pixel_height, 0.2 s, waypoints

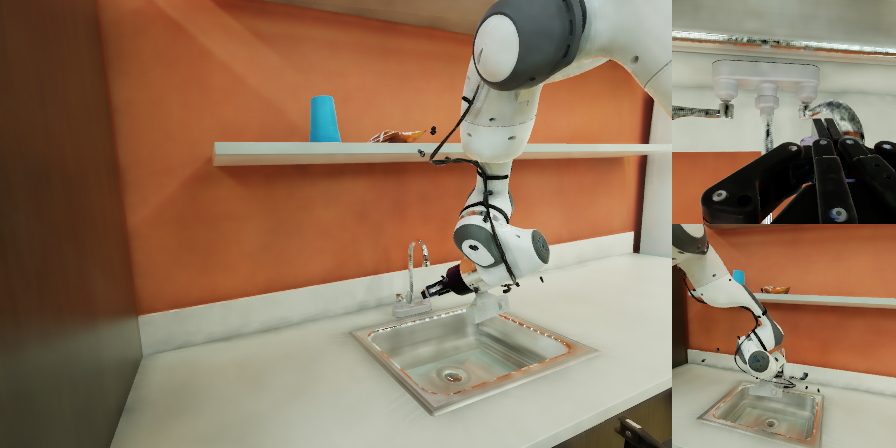R 235 322 872, -46 52 72, -84 0 -54, 0. Camera 421, -1 13 99, 100 5 0

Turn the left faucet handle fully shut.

R414298088502496501500
